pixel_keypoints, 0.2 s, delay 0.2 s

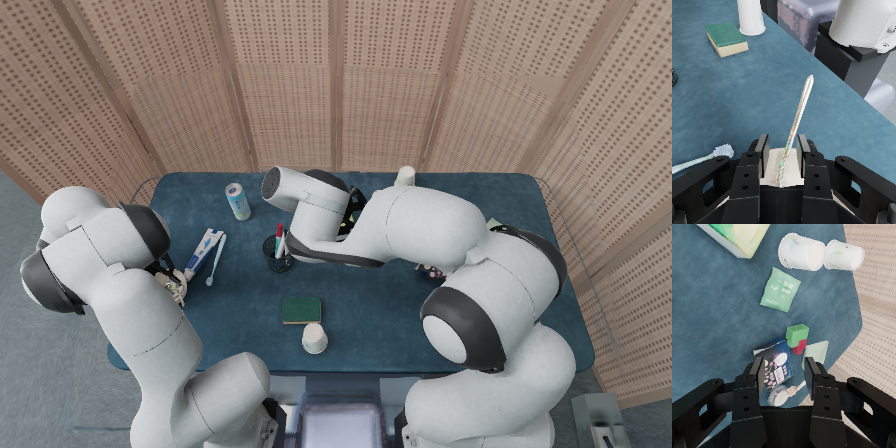R 66 -17 1061, 61 20 77, 47 -87 -14, 36. L -469 176 1136, 69 66 30, -50 73 -47, 26. Camera 1145, -1 -53 -85

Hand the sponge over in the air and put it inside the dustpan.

R497475500521502500528479501 L302553504332600507341584503
